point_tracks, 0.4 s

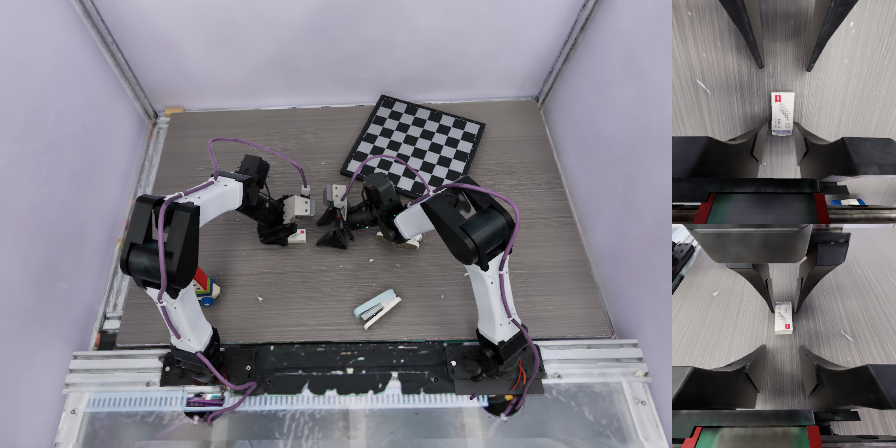R -39 20 1045, -95 18 25, -3 -87 50, 52. L -123 25 1056, 59 38 71, 3 87 -49, 40. Camera 948, -4 -48 -87
0: (367.4, 223.5, 1.015)
1: (320.3, 245.2, 1.027)
2: (320.0, 219.7, 1.063)
10: (251.0, 215.1, 0.971)
11: (286.1, 244.8, 1.042)
12: (286.8, 223.5, 1.071)

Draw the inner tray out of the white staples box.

0: (355.1, 225.1, 1.021)
1: (308.4, 246.4, 1.034)
2: (308.6, 221.1, 1.069)
10: (242.9, 217.3, 0.976)
11: (282.5, 245.6, 1.037)
12: (283.5, 223.6, 1.068)
